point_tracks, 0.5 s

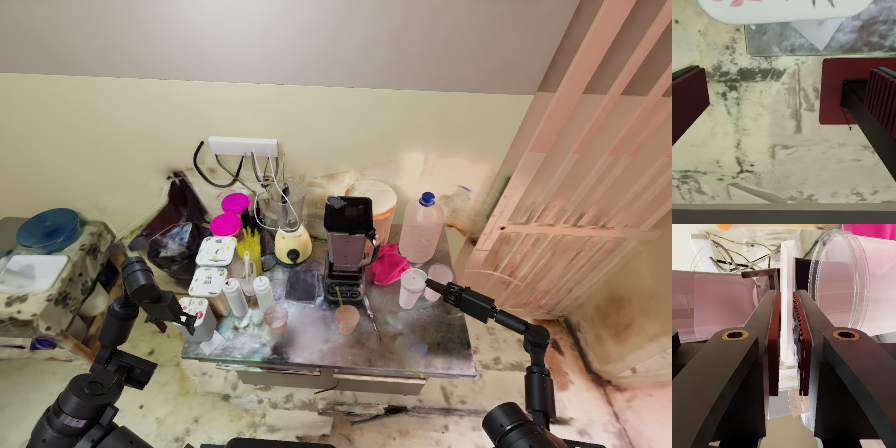R 343 218 1193, -75 -33 57, 15 76 63, 7. L -519 356 1084, -3 69 72, 100 8 -4, 86. Camera 1228, 2 -68 -74
0: (461.9, 298.7, 1.125)
1: (430.1, 281.3, 1.185)
2: (429.8, 286.0, 1.202)
10: (166.7, 313.6, 0.997)
11: (194.9, 332.9, 1.082)
12: (163.7, 330.0, 1.086)

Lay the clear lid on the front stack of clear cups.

0: (461.0, 295.6, 1.134)
1: (429.1, 279.7, 1.196)
2: (429.0, 283.2, 1.209)
10: (166.8, 313.6, 0.997)
11: (194.9, 332.9, 1.082)
12: (163.7, 330.0, 1.086)
